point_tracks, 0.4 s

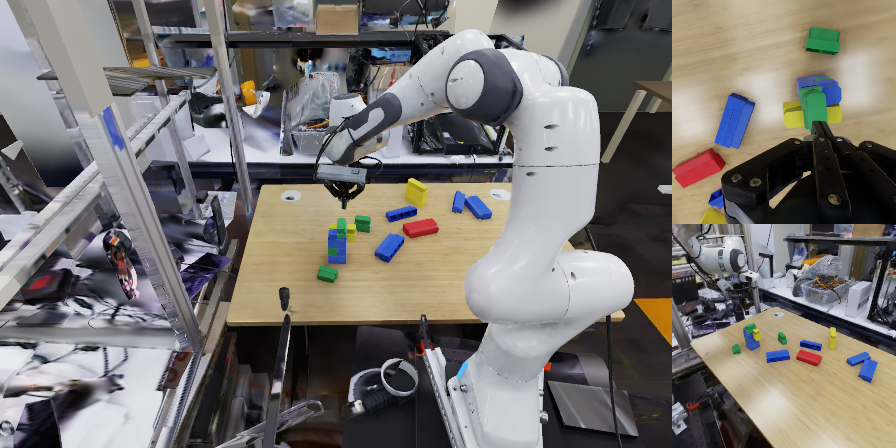R 26 -62 1147, 0 78 63, -98 -14 17, 0. Camera 919, 0 -78 -63
0: (344.7, 171.4, 1.072)
1: (347.2, 204.7, 1.145)
2: (341.0, 203.9, 1.149)

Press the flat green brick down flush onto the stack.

0: (338.7, 174.5, 1.095)
1: (341.8, 206.9, 1.170)
2: (335.7, 206.1, 1.173)
